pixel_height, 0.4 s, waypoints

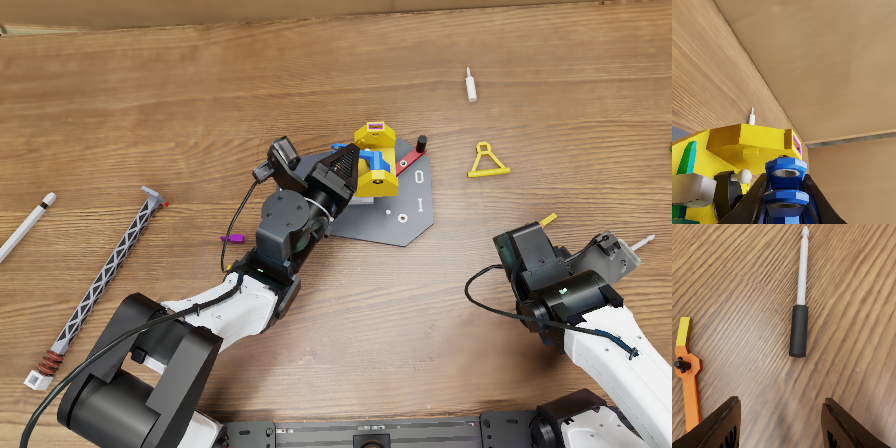R 317 812 193, 53 76 37, 56 2 -83, 41. L -9 734 358, 46 17 87, 34 -94 1, 16. Camera 900, -3 94 33, 100 4 0

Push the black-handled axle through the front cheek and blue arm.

R583280073500508495501 L349155166500500500484
